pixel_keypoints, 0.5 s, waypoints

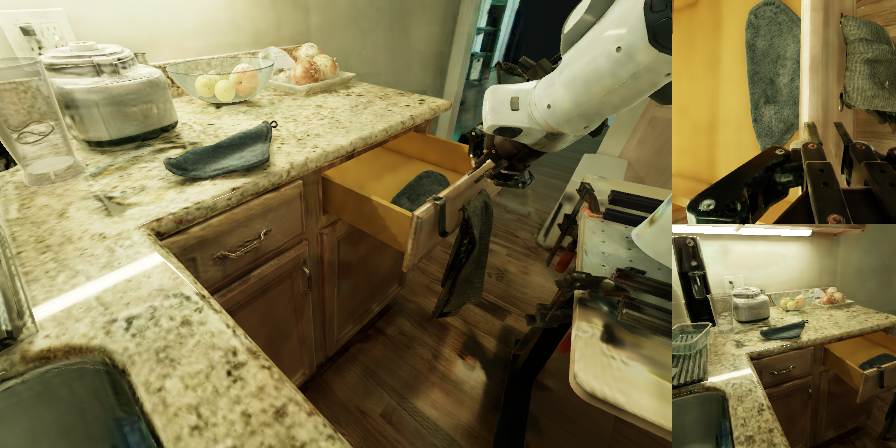R 268 -95 601, -9 25 96, 61 78 -14, 15. Camera 261, 0 -81 -59

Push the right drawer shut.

R669501624622495595626508607
